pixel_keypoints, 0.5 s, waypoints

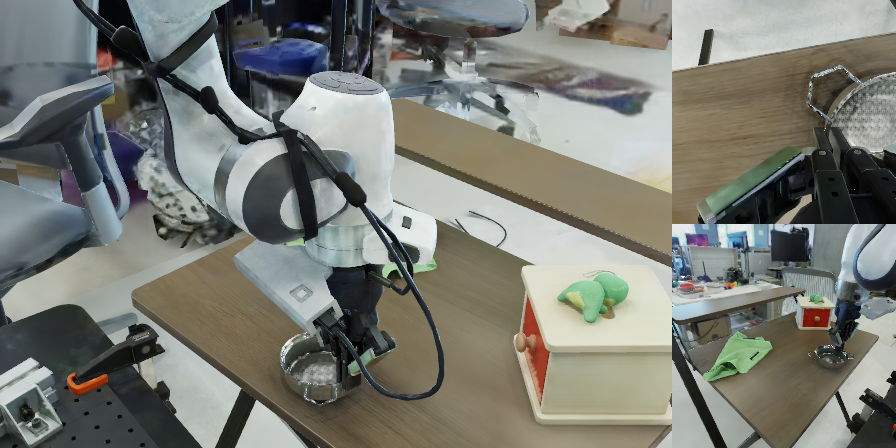R 13 168 927, 1 87 50, -59 -40 70, 8. Camera 649, 0 -86 -51

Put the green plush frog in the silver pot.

R511599504524750497498714513
